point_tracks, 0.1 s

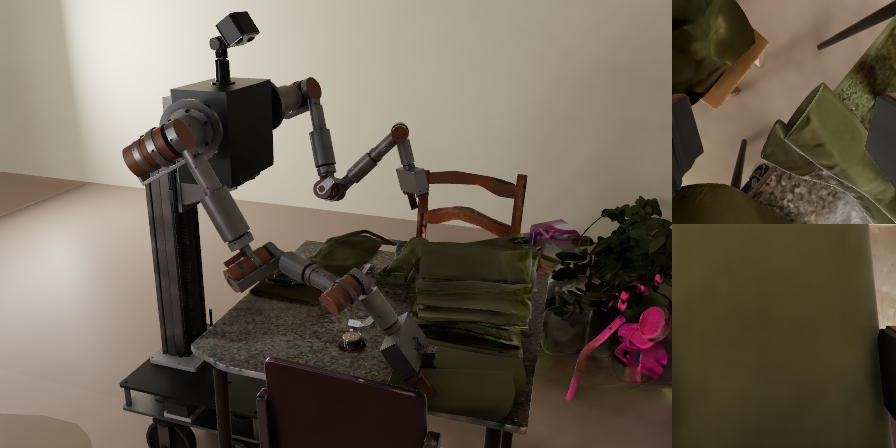R 212 353 1470, 57 81 13, -28 34 -90, 72. L 297 -61 2345, 26 93 25, 33 16 -93, 72. Camera 900, 0 -94 -34
0: (400.4, 339.0, 1.455)
1: (433.4, 370.1, 1.511)
2: (427.1, 392.8, 1.429)
10: (411.1, 175.2, 2.314)
11: (424.9, 208.8, 2.302)
12: (413.3, 205.3, 2.387)

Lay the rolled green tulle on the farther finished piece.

0: (400.4, 340.1, 1.456)
1: (432.0, 376.0, 1.494)
2: (428.5, 388.7, 1.448)
10: (411.1, 175.2, 2.314)
11: (424.9, 208.7, 2.302)
12: (413.3, 205.3, 2.387)
